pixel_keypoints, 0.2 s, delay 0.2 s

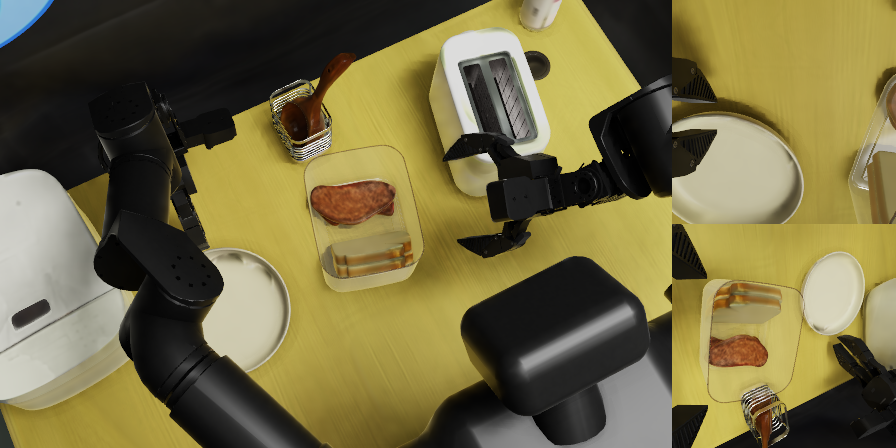R 156 -32 1220, -62 11 78, -18 -98 -1, 108. L -215 21 1355, 15 66 74, 34 67 -66, 26. Camera 1360, 0 -31 -95

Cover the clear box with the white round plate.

R696434488635519489620388489 L340441500366538499359505501
